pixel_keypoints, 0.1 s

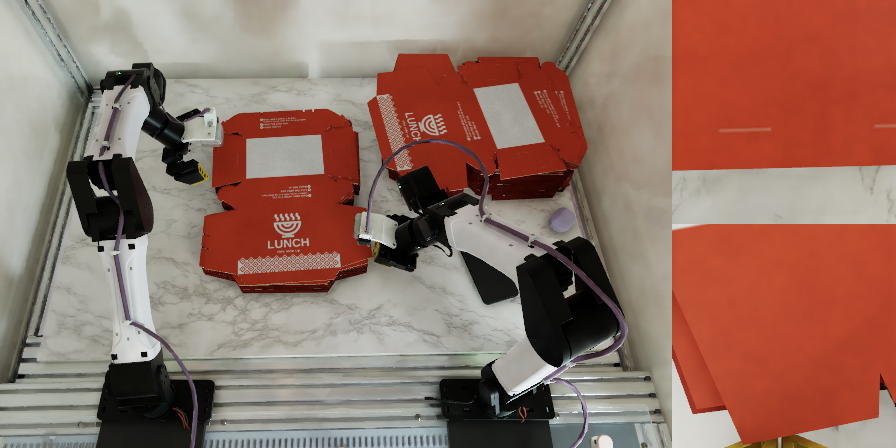R 83 60 990, -51 34 79, 11 -89 45, 0. L -281 -144 1083, 49 38 79, 2 90 -44, 93. Camera 967, 2 -46 -89

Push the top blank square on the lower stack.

R575514502536550502537536502 L335360506373437504378372505
